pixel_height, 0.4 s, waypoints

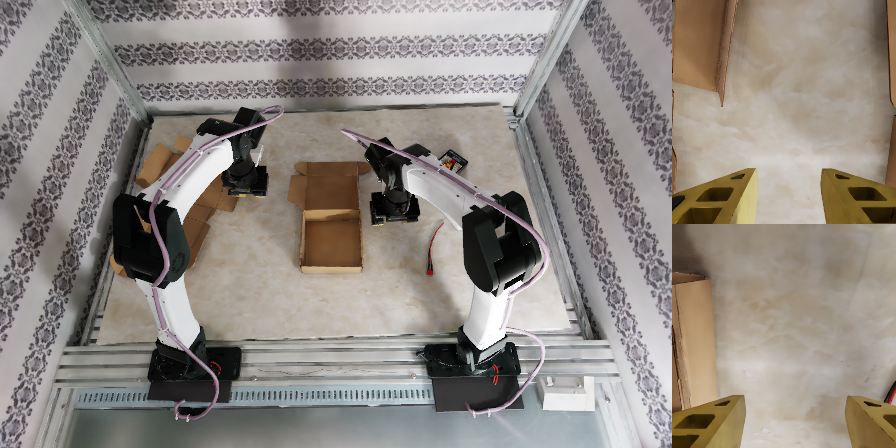R 113 846 481, 0 100 8, 100 0 7, 48. L -223 804 539, -4 99 15, 100 4 -3, 30. Camera 936, -2 87 49, 100 2 0

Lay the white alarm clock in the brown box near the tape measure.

R414210116496480507510 L252189137507498497501
